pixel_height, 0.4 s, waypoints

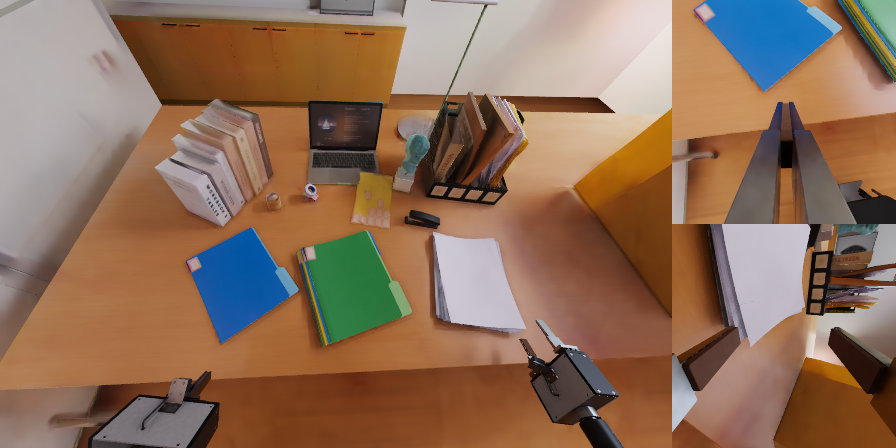R 534 647 101, 10 40 91, 4 -91 40, 74. L -244 597 5, 5 82 57, 100 0 -8, 0. Base. Camera 745, 4 83 55, 100 -4 0

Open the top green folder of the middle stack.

R532334092500500500501 L205379147499500500500 B500500499
